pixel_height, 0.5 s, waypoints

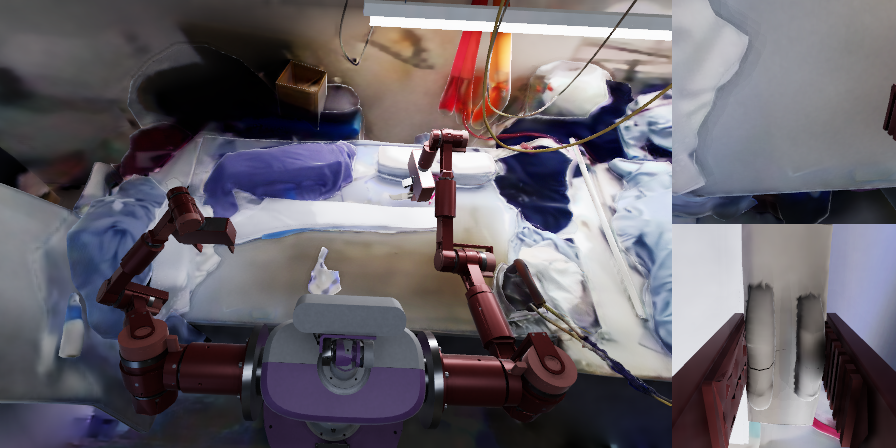R 312 1110 756, 0 100 0, -11 0 99, 27. L -344 1035 494, 4 100 2, 100 -4 -4, 92. Camera 1179, 2 87 49, 100 -3 0

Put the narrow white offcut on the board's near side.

R421175147533520504473 L216248143500500500500
